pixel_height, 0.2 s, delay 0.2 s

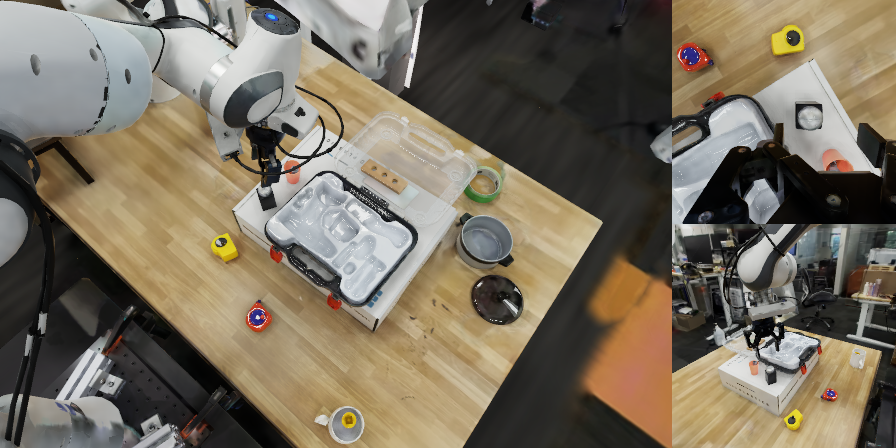R -152 753 509, -20 98 -8, -36 0 93, 70. Camera 1001, 1 89 45, 100 -1 0

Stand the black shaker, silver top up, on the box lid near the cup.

done
